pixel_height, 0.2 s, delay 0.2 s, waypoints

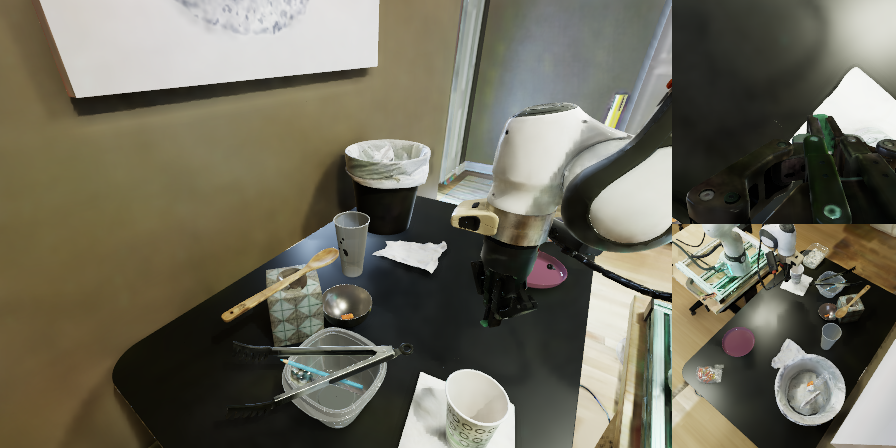R 259 414 421, 1 100 0, 22 -1 -98, 8. Camera 567, -1 47 88, 100 3 0

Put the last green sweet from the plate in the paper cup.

R490341164500504501501
